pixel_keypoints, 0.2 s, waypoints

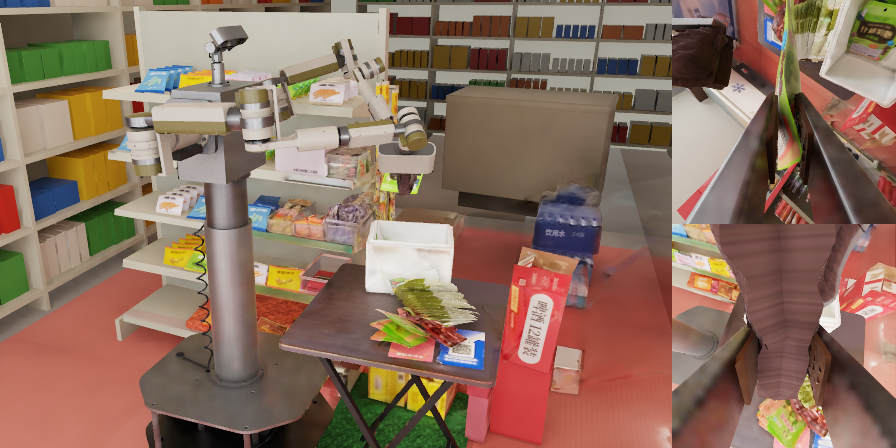R 197 -115 1779, 7 50 86, 99 3 -10, 26. L 201 -232 1937, 43 85 -31, 8 30 95, 10. Camera 909, 0 -94 -34

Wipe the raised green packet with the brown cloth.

R569405502562441502574442502 L546344500564391498564388502
